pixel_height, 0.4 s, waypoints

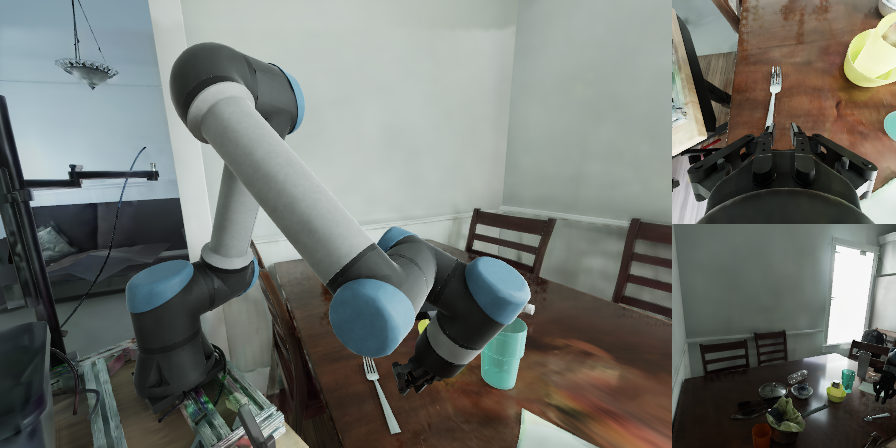R 124 407 435, -25 88 40, 94 13 31, 25. Camera 475, -1 21 98, 100 4 0

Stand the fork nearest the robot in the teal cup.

R388388060542519496501
